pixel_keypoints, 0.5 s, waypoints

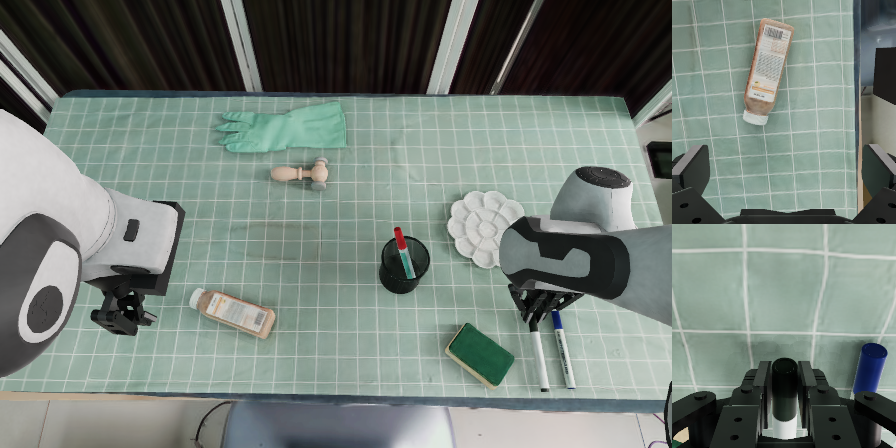R 375 170 839, 2 72 69, 100 -2 -1, 15. L -233 76 573, 5 40 92, -9 92 -39, 85. Camera 873, -2 -41 -91

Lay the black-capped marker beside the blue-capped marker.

R715575509690634508700634508
